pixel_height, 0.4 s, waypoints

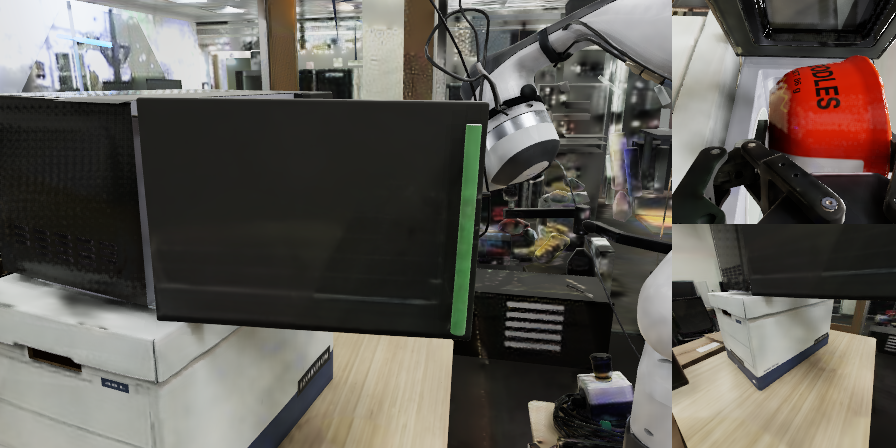R -3 148 732, -89 6 -44, -5 -100 -4, 78. Camera 589, 0 26 96, 100 0 0

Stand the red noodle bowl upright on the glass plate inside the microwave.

R227183438501533492501
